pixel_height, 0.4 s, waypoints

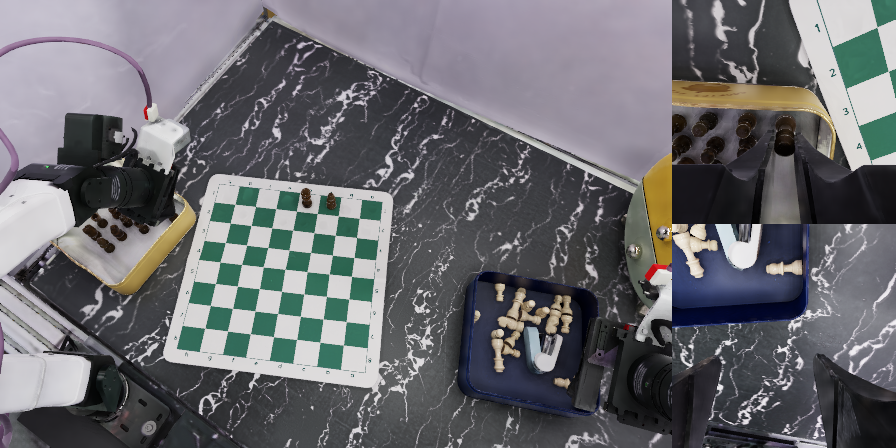R 321 611 45, 8 95 31, 97 0 -26, 69. L -286 712 346, 27 84 46, 87 -1 -50, 14. Camera 768, -1 92 40, 100 1 0

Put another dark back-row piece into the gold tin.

R607393157500500500501 L167204056502500500511
